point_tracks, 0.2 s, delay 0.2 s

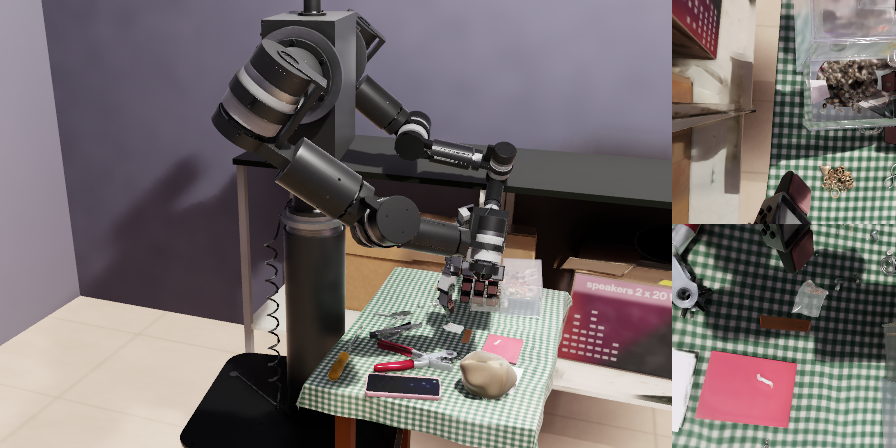R 329 231 1960, -68 31 67, 72 46 52, 117, tips -36 85 167, 66 209 226, 63 232 197, 60 255 169. L 403 123 2232, -85 52 13, -44 -82 37, 117, tips -32 -93 162, 51 -217 211, 56 -232 176, 43 -260 153. Base. Camera 945, 0 -94 -34
0: (496.4, 299.8, 1.880)
1: (442.8, 300.1, 1.924)
2: (475.1, 320.5, 1.996)
3: (-0.036, 0.085, 0.167)
4: (0.066, 0.209, 0.226)
5: (0.063, 0.232, 0.197)
6: (0.060, 0.255, 0.169)
10: (503.4, 244.3, 2.216)
11: (457.5, 245.8, 2.257)
12: (480.3, 283.5, 2.207)
13: (-0.032, -0.093, 0.162)
14: (0.051, -0.217, 0.211)
15: (0.056, -0.232, 0.176)
16: (0.043, -0.260, 0.153)
base: (0.000, 0.000, 0.000)

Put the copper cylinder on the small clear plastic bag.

0: (496.5, 299.6, 1.883)
1: (443.0, 299.8, 1.927)
2: (475.1, 320.3, 1.998)
3: (-0.035, 0.085, 0.167)
5: (0.062, 0.231, 0.197)
6: (0.059, 0.255, 0.168)
10: (503.3, 245.9, 2.217)
11: (457.4, 247.4, 2.257)
12: (480.2, 284.9, 2.205)
15: (0.054, -0.231, 0.175)
16: (0.040, -0.258, 0.152)
